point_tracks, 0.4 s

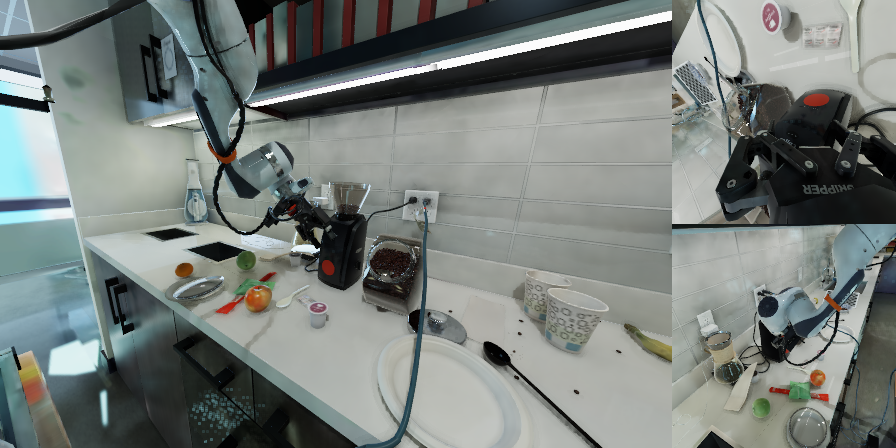R -30 62 667, 61 79 1, -52 39 76, 88. Camera 355, 4 -98 -21
0: (302.9, 213.3, 0.665)
1: (335.3, 237.8, 0.626)
2: (318.5, 248.8, 0.708)

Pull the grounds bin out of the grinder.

0: (305.0, 213.6, 0.660)
1: (337.7, 238.6, 0.622)
2: (320.2, 249.3, 0.703)
